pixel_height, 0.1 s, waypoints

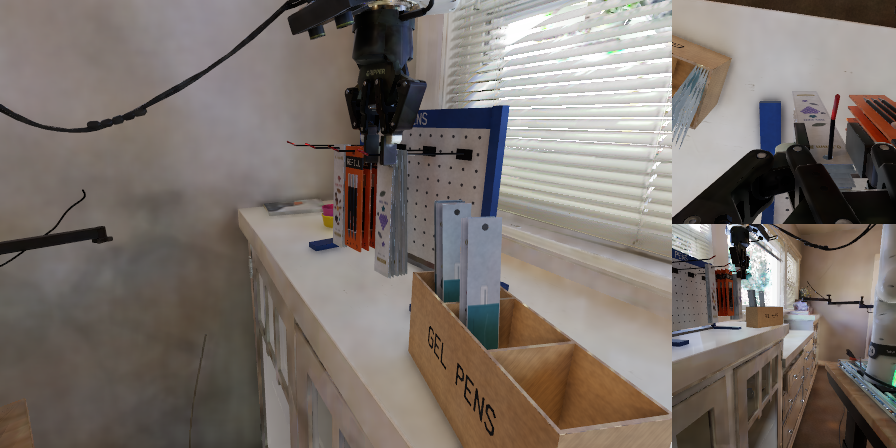R 58 44 493, 0 100 -1, -51 1 86, 33. Camera 272, 0 27 96, 100 0 0

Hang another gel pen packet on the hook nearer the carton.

R388156226501499500486
